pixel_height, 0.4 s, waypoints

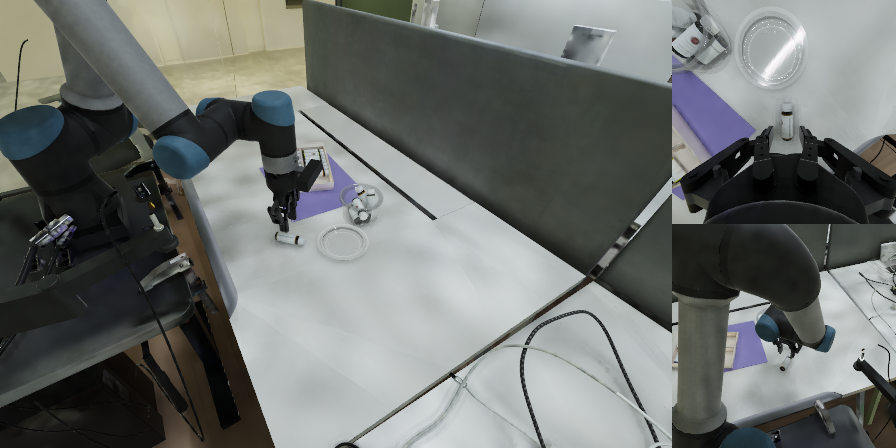R -119 506 589, 0 100 0, -28 0 -96, 42. Camera 583, 0 66 75, 100 0 0

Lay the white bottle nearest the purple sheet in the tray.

R290235026500500500501
